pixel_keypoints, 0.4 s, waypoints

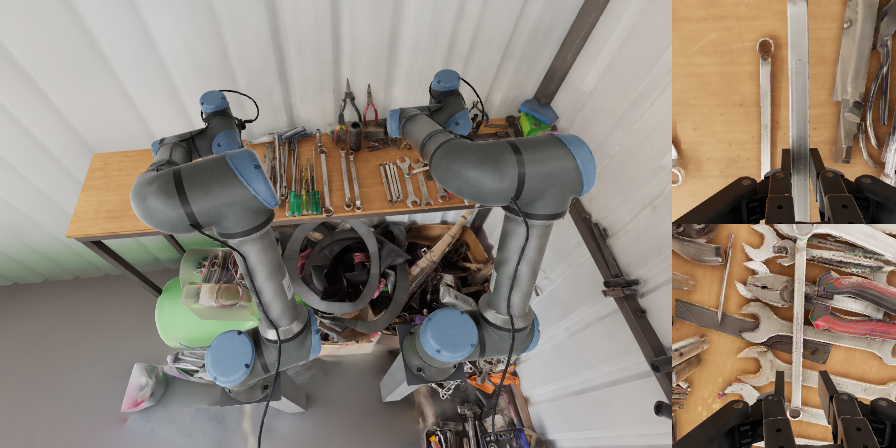R 335 -247 1245, 10 49 86, 32 81 -50, 28. L -327 -178 1233, 3 51 86, 100 -9 2, 16. Camera 1050, -2 -51 -86

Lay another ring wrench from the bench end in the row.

R605369529598399524602410529 L448385498457420498451421499
